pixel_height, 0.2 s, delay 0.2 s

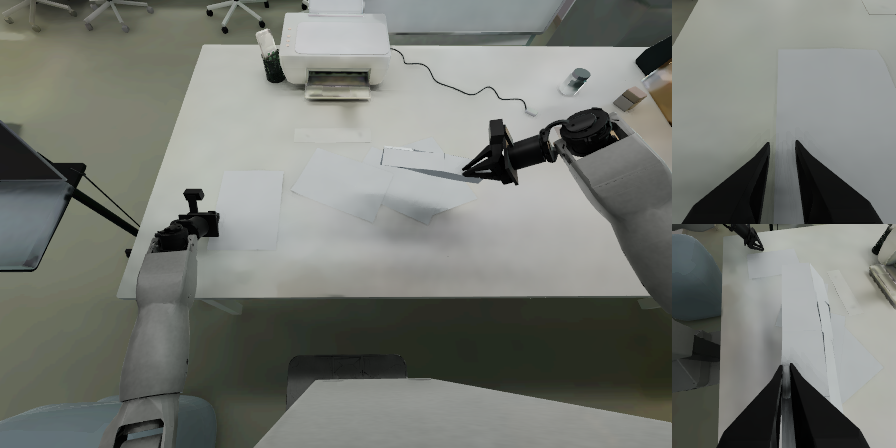R 318 520 400, -69 71 13, 19 0 98, 9. L -377 754 399, 0 71 71, 100 -1 0, 31. Base. Head 0 63. Camera 786, 1 89 45, 100 -1 0

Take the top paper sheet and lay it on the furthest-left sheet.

R468171266500500500491 L208212057501500500501 B500500500
